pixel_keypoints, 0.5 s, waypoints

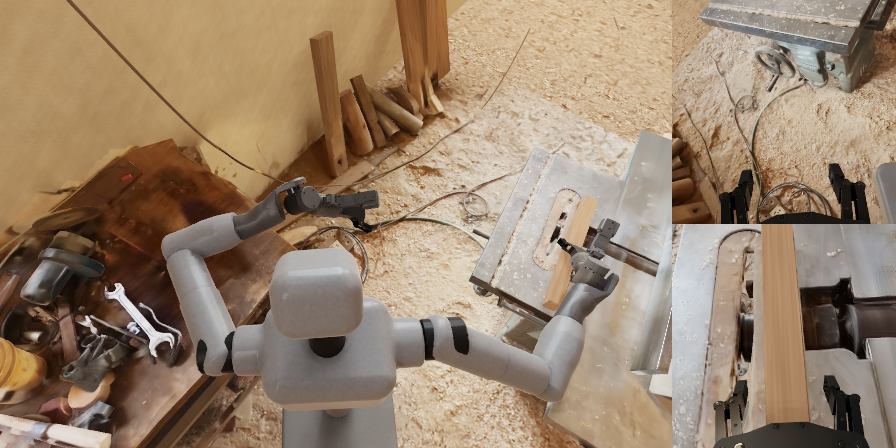R 772 74 1248, 39 -23 89, 85 46 -25, 72. L 105 -29 1118, 75 11 65, 5 97 -22, 72. Camera 1183, -2 -50 -87

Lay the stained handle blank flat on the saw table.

R747548479724520482757542479 L505477500537510499535460501
